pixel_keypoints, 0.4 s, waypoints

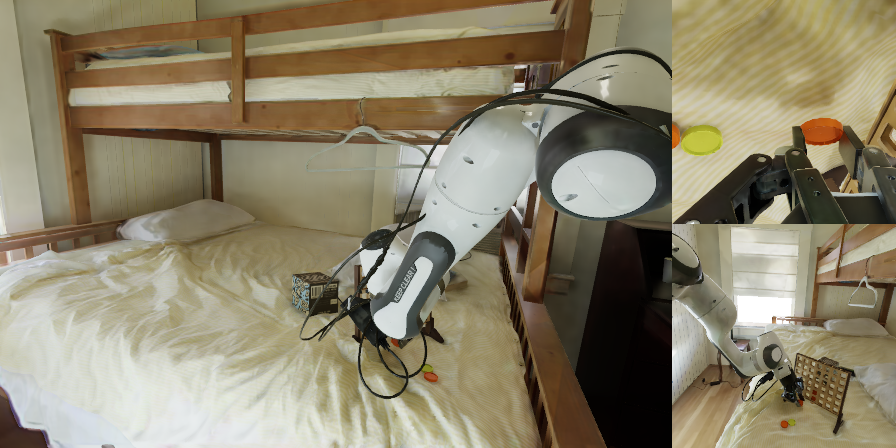R 162 297 867, 24 77 58, -50 -42 76, 30. Camera 594, 4 -98 -20

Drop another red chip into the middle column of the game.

R570582481570641484567632460
